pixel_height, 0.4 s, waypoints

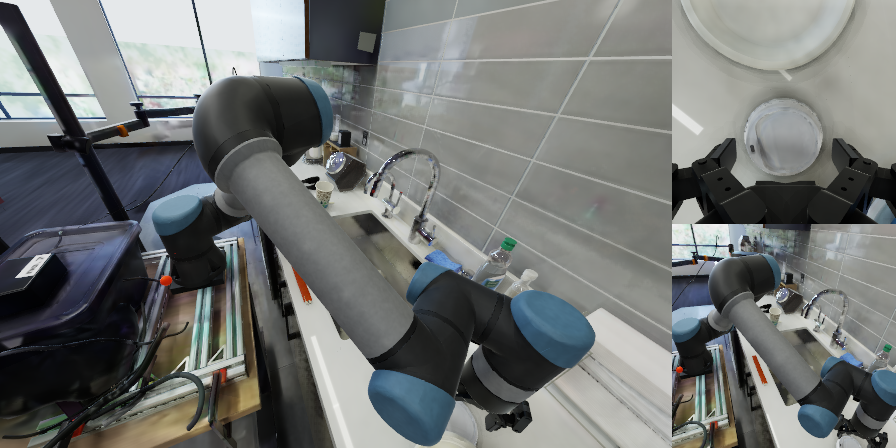R 266 516 152, 0 100 0, 91 0 -42, 85. Camera 565, 3 56 83, 100 -5 0

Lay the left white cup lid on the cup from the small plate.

R455420015500500500501
